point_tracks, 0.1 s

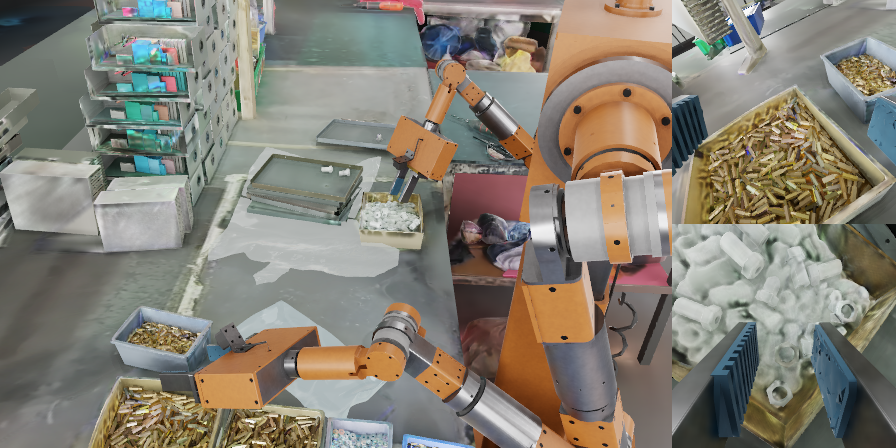R 147 -71 1370, -37 87 32, -51 -48 71, 28. L -195 196 823, -88 13 46, 44 -19 88, 88. Camera 760, 0 -83 -55
0: (421.8, 145.4, 1.332)
1: (406.3, 197.9, 1.353)
2: (393.8, 188.6, 1.388)
10: (265.9, 364.5, 0.767)
11: (218.4, 351.2, 0.870)
12: (167.7, 382.8, 0.775)

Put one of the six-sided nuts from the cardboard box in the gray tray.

0: (421.6, 145.6, 1.333)
1: (405.5, 197.4, 1.356)
2: (394.4, 189.2, 1.386)
10: (266.1, 364.8, 0.769)
11: (218.7, 351.6, 0.872)
12: (168.1, 383.2, 0.778)
